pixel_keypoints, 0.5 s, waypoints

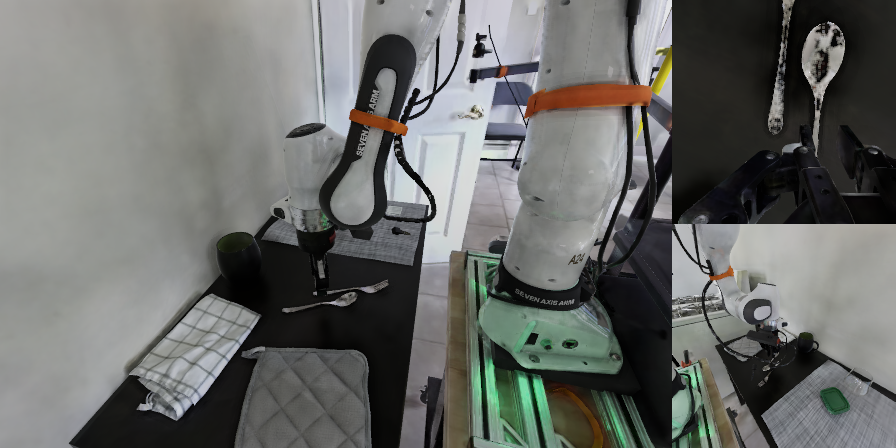R -33 136 717, 5 84 53, 17 52 -84, 21. Camera 556, -4 -84 -54

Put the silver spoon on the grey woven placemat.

R481553534484605534486627528
